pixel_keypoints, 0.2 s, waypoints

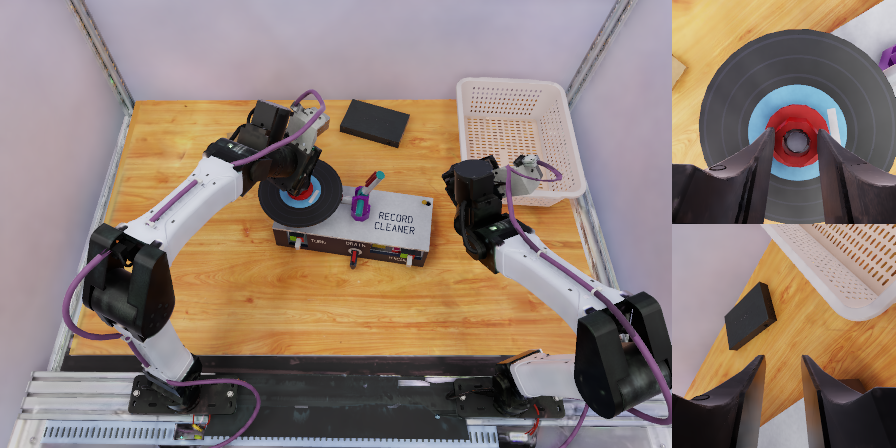R 250 -103 955, 29 -60 75, 55 74 38, 27. L -71 -93 968, 45 -9 89, 76 56 -32, 33. Camera 974, 0 -50 -87

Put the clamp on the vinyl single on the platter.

R619474500619407499631439501 L425425508469443502465433493
